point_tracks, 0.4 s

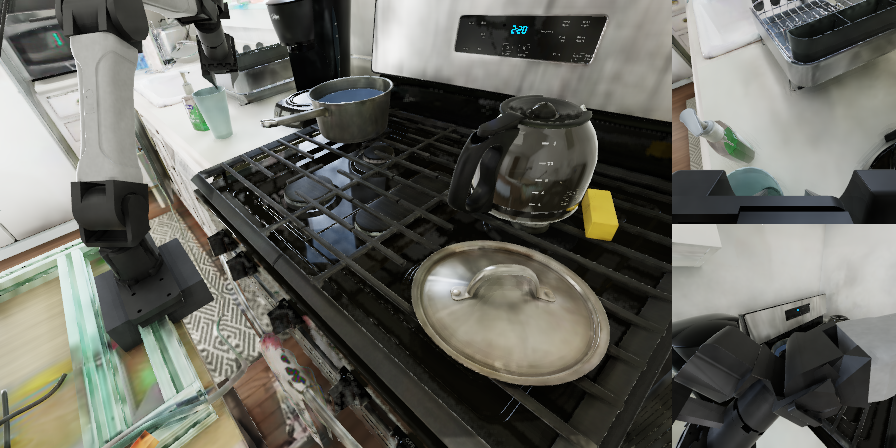R -304 -380 890, -17 7 98, 97 -14 18, 40. Camera 352, -12 -78 -62
0: (216.3, 59.8, 0.772)
1: (213.2, 85.6, 0.885)
2: (235.7, 84.1, 0.895)

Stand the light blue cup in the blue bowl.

0: (216.9, 68.8, 0.780)
1: (214.2, 94.8, 0.893)
2: (236.8, 93.8, 0.903)
